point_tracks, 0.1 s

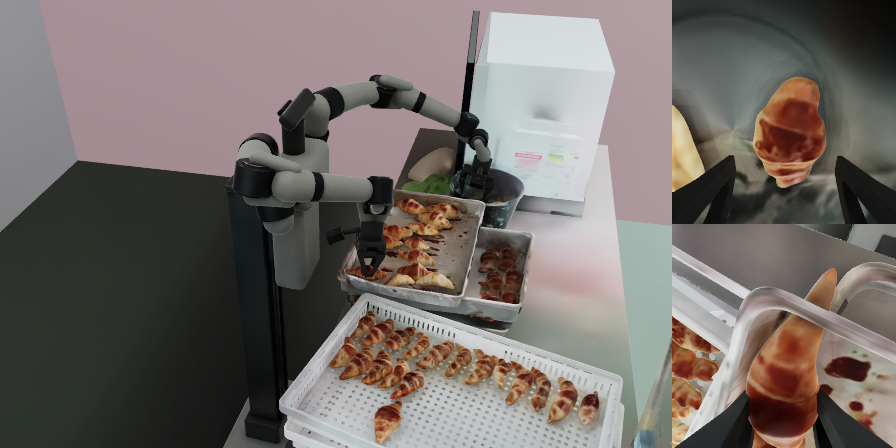R 79 118 1660, -6 95 30, -5 -31 95, 33. L 433 -87 2150, -17 87 46, -95 -27 16, 62. Base. Camera 1318, 0 -83 -56
0: (372.0, 225.8, 1.623)
1: (369.1, 276.4, 1.634)
2: (367.1, 268.2, 1.685)
10: (482.2, 162.2, 2.095)
11: (459.5, 193.2, 2.157)
12: (484.9, 200.0, 2.144)
base: (0.000, 0.000, 0.000)

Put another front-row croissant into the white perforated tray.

0: (372.2, 221.4, 1.615)
1: (369.1, 272.1, 1.627)
2: (367.1, 264.2, 1.676)
10: (485.1, 154.0, 2.081)
11: (461.8, 185.4, 2.143)
12: (487.8, 192.3, 2.131)
